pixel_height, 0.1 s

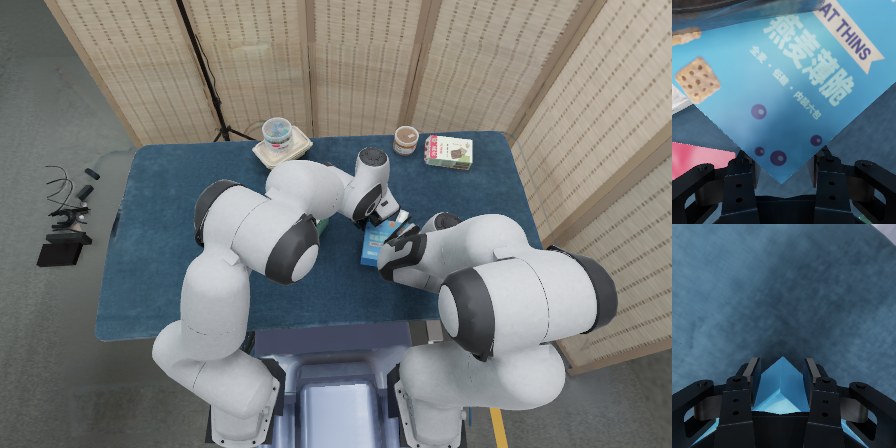R 235 1106 425, -7 99 8, -80 -1 -60, 34. L 110 1104 574, 4 100 -3, -80 1 -60, 34. Camera 1168, 1 89 46, 100 -1 0

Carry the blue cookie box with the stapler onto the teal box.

R410264082501500500501 L368224080498500500499
